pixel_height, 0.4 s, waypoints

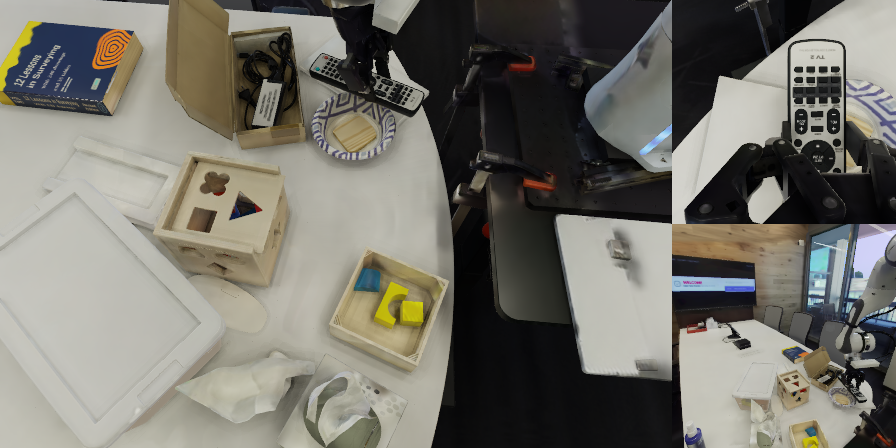R 66 582 554, 29 94 -15, -48 1 -88, 50. Camera 679, -1 90 45, 100 1 0

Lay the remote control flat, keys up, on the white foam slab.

R373062088498516499461
